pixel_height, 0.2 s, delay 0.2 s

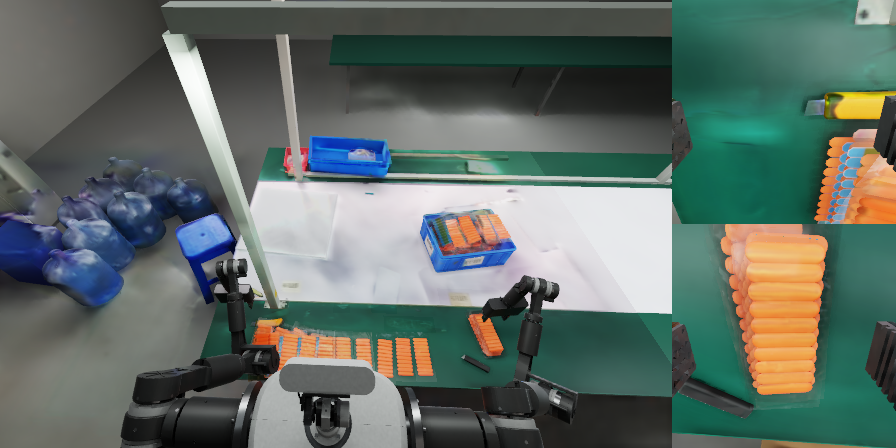R 657 1187 507, 1 100 -1, 100 -1 9, 79. L -422 1192 570, 2 100 -3, 100 -2 -3, 80. Camera 1310, 0 75 66, 100 1 0

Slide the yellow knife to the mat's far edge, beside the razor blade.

R494318123500500500501 L242307112489471499467
